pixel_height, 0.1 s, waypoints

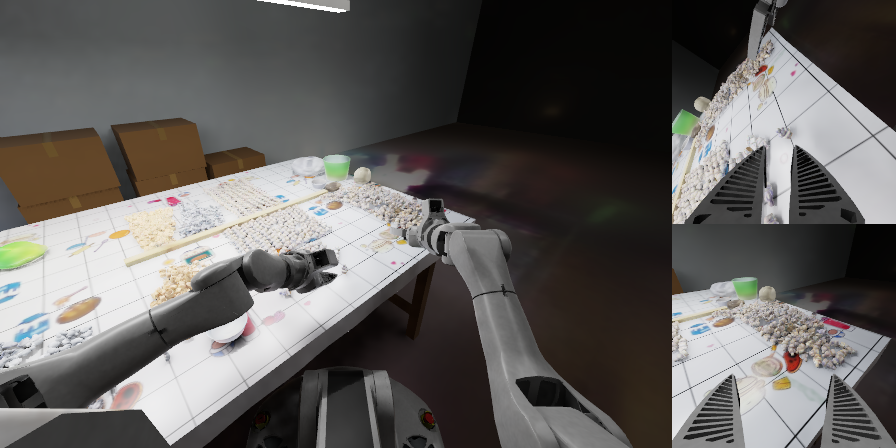R 244 465 746, -2 47 88, 100 2 1, 119. L -16 503 603, 41 57 71, 31 65 -69, 34. Base. Camera 558, 0 51 86, 100 0 0

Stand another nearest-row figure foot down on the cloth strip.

R411231093 L318267063522542552499 B500500500
